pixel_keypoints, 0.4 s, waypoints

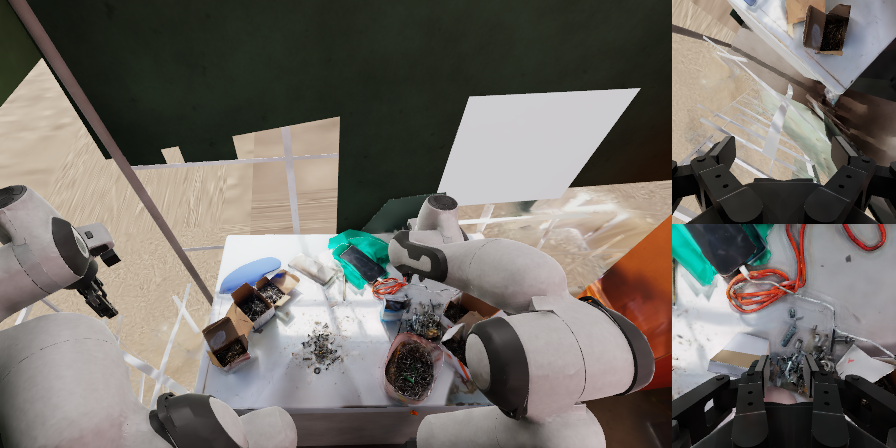R 242 162 1088, -3 65 76, 99 -10 12, 31. L -515 168 795, -2 64 77, 66 59 -47, 85. Camera 1120, 2 -63 -77

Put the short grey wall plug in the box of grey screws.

R577577631565605625577605621 L242570500
